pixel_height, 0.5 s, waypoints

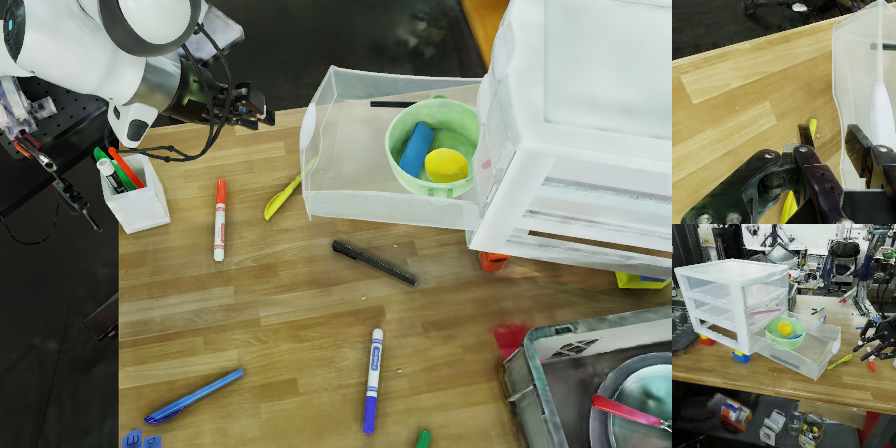R -109 674 537, 64 73 25, 77 -60 -22, 26. Camera 777, 1 88 47, 100 -1 0

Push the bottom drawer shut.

R270124088498513498499
